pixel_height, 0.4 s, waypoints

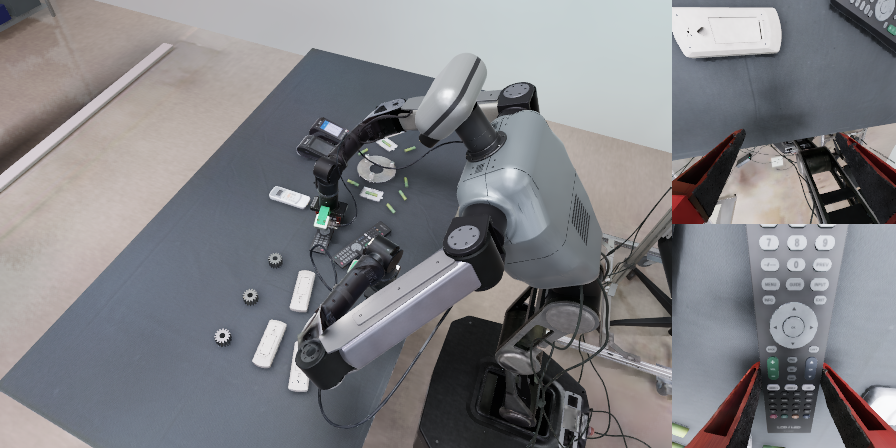R -17 1152 984, 0 100 0, -96 0 28, 50. L 126 1060 659, 7 98 19, 48 -20 85, 100. Camera 1167, 0 76 64, 100 0 0

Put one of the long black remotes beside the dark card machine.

R330213053500502499459
